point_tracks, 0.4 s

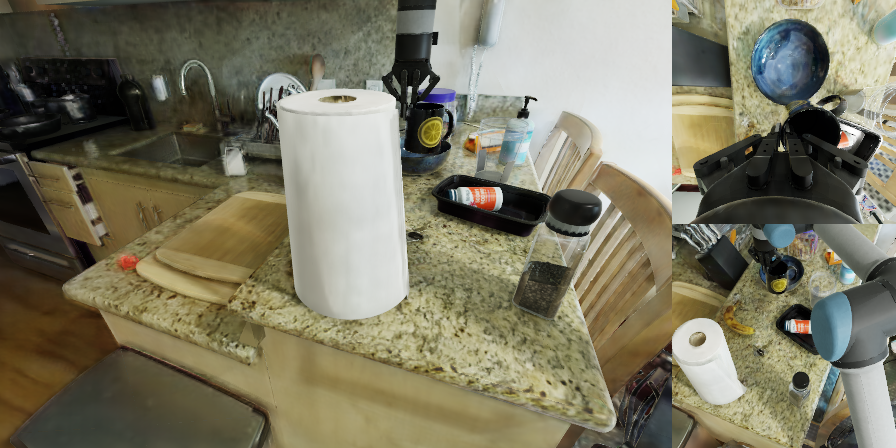R 166 -260 749, 3 86 52, 95 13 -28, 6. Camera 355, -3 -85 -52
0: (412.8, 52.5, 0.687)
1: (402.5, 111.1, 0.753)
2: (413.9, 111.5, 0.746)

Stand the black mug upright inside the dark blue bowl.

0: (407.0, 72.9, 0.802)
1: (399.6, 122.5, 0.864)
2: (407.0, 122.1, 0.865)
